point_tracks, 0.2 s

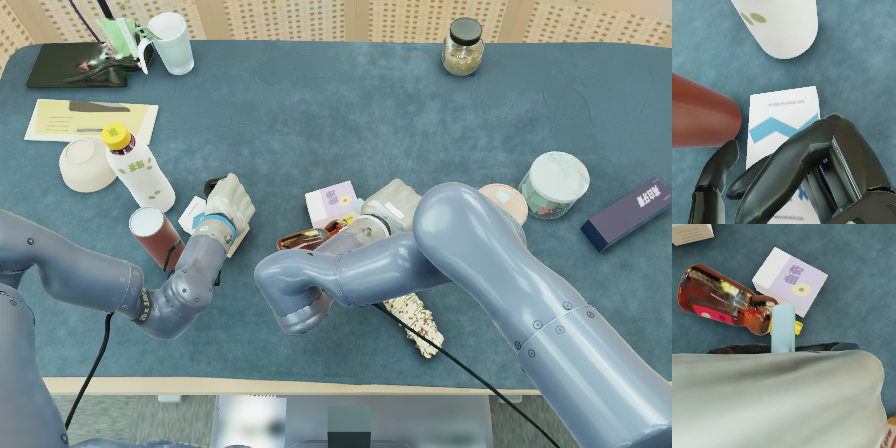R 63 -6 856, -37 9 93, 67 -67 33, 20, tips -12 96 114, -25 117 138, -35 75 101, -46 77 80, -64 76 77. L -223 -2 948, -51 33 79, 49 -65 58, 80, tips 5 76 139, 15 146 146, 28 73 101, 37 82 77, 52 86 66. Camera 872, -2 -44 -90
0: (412.6, 211.9, 0.745)
1: (367.1, 228.6, 0.849)
2: (383.2, 211.8, 0.862)
3: (-0.012, 0.096, 0.114)
4: (-0.025, 0.117, 0.138)
5: (-0.035, 0.075, 0.101)
6: (-0.046, 0.077, 0.080)
7: (-0.064, 0.076, 0.077)
10: (234.4, 197.8, 0.853)
11: (227.4, 204.9, 0.977)
12: (191.7, 241.5, 0.919)
13: (0.005, 0.076, 0.139)
14: (0.015, 0.146, 0.146)
15: (0.028, 0.073, 0.101)
16: (0.037, 0.082, 0.077)
17: (0.052, 0.086, 0.066)

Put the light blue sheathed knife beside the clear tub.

0: (416.1, 202.8, 0.739)
1: (374.8, 217.9, 0.847)
2: (382.7, 209.4, 0.854)
10: (234.6, 197.9, 0.853)
11: (228.6, 204.0, 0.979)
12: (190.7, 242.7, 0.917)
14: (0.016, 0.146, 0.146)
